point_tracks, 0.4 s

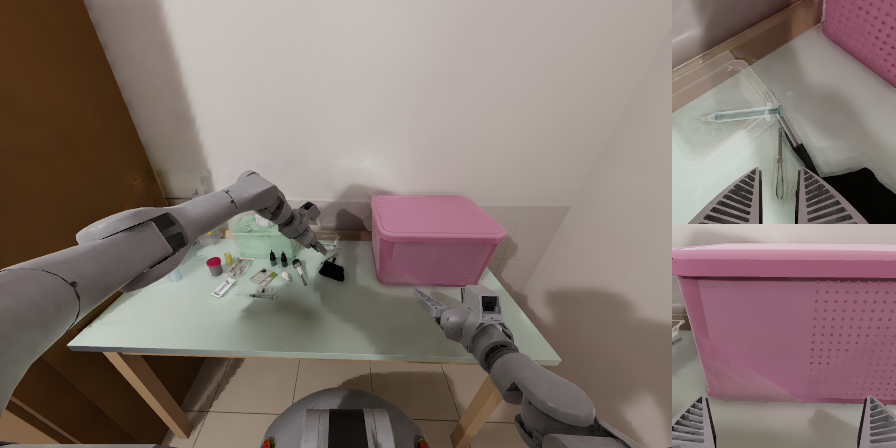R 284 187 629, 1 -18 98, 100 0 -1, 118. L -57 102 878, 38 50 78, 74 34 -58, 28. Base. Camera 597, 0 -86 -50
0: (463.1, 317.6, 0.511)
1: (414.2, 292.3, 0.630)
2: (464.8, 292.2, 0.629)
10: (305.9, 236.3, 0.785)
11: (325.6, 253.2, 0.864)
12: (316.7, 248.1, 0.892)
base: (0.000, 0.000, 0.000)

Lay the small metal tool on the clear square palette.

0: (463.0, 317.6, 0.511)
1: (414.2, 292.3, 0.630)
2: (464.8, 292.2, 0.629)
10: (310.2, 239.9, 0.813)
11: (327.7, 255.3, 0.896)
12: (321.3, 251.6, 0.916)
